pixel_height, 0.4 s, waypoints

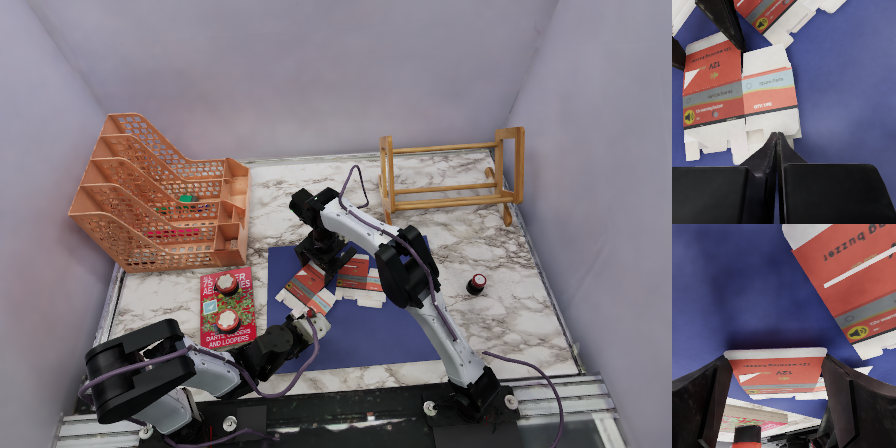R -63 911 472, 0 100 -3, 76 -1 -65, 78. L -84 910 330, 55 41 73, 65 34 -68, 0. Camera 934, -1 83 56, 100 2 0

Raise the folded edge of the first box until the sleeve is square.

R326269055501499498496 L303331000493501510500
